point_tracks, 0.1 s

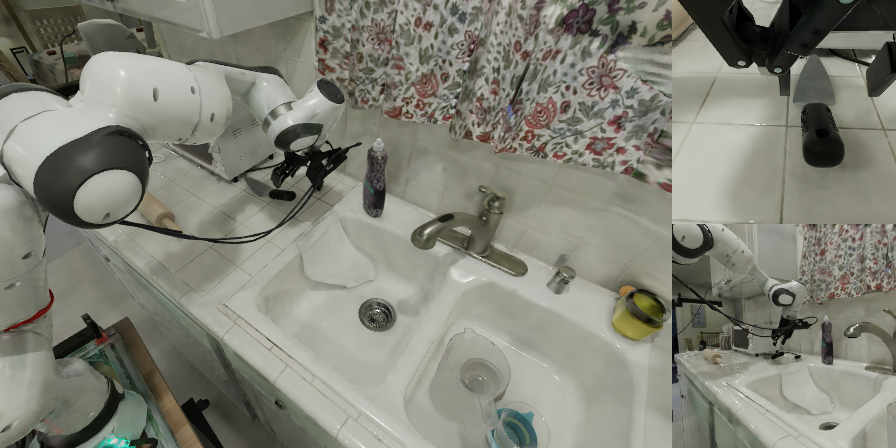R -150 -130 967, -41 42 81, 56 -58 59, 60. Camera 687, 0 -71 -70
0: (297.4, 154.7, 0.870)
1: (274.9, 186.2, 0.943)
2: (292.8, 172.3, 0.990)

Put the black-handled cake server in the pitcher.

0: (300.6, 166.3, 0.887)
1: (278.5, 195.6, 0.963)
2: (296.8, 181.9, 1.008)
